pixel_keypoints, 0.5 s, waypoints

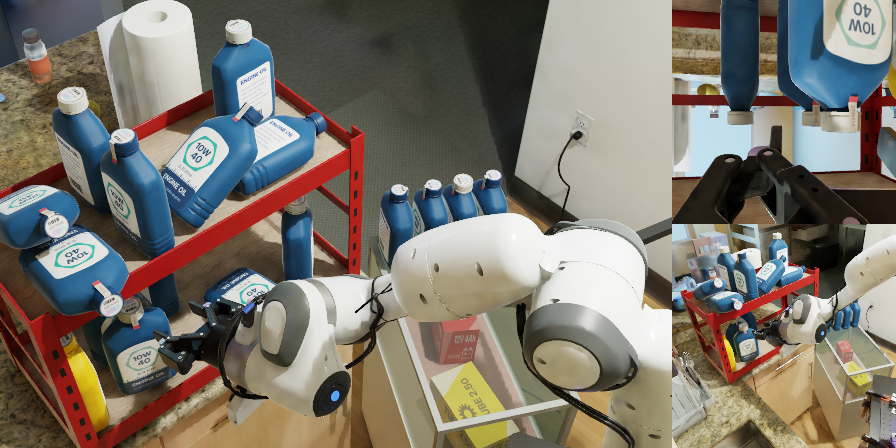R -253 154 1359, -73 -20 66, -64 55 -54, 71. Camera 1315, 0 -70 -72

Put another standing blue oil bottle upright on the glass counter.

R370679501338619496299670497
